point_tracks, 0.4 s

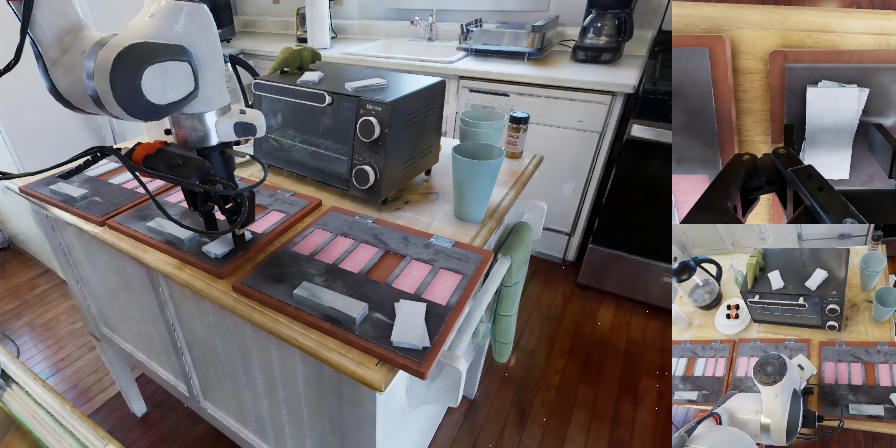R -183 19 697, 4 85 52, -84 -26 47, 58. Camera 410, -3 -85 -52
0: (211.6, 168.9, 0.635)
1: (242.8, 242.1, 0.679)
2: (208.9, 229.4, 0.716)

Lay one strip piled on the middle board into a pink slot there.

0: (211.4, 169.5, 0.635)
1: (242.0, 242.4, 0.680)
2: (209.5, 230.1, 0.716)
